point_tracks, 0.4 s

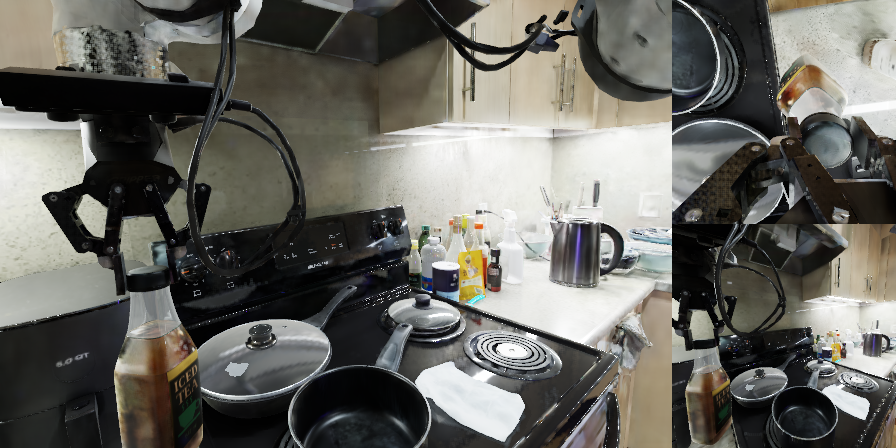R -192 53 333, 5 99 16, -88 12 -45, 40. Camera 409, -6 -98 -17
0: (130.5, 156.0, 0.314)
1: (180.3, 270.4, 0.347)
2: (112.8, 281.5, 0.320)

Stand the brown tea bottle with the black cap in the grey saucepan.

0: (212.2, 135.1, 0.329)
1: (235.1, 249.2, 0.353)
2: (215.3, 252.4, 0.343)
